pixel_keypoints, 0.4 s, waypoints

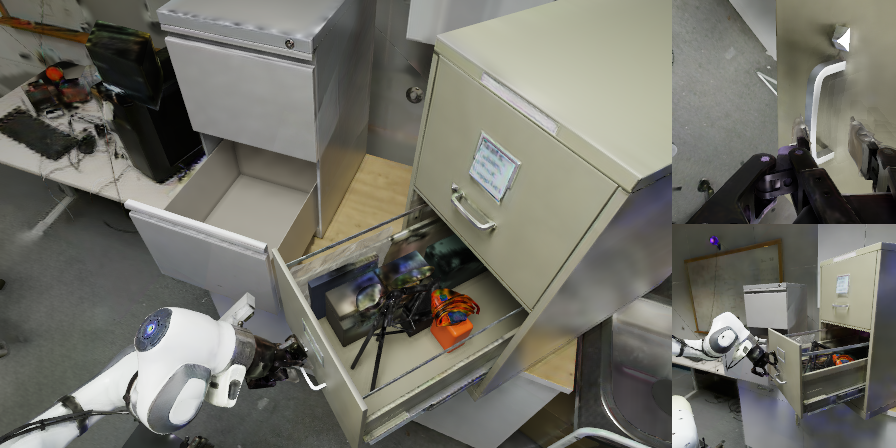R -74 296 881, 57 41 71, 71 -68 -17, 27. Camera 1113, 0 -64 -77

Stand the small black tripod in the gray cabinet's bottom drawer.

R414685357444717380456688399
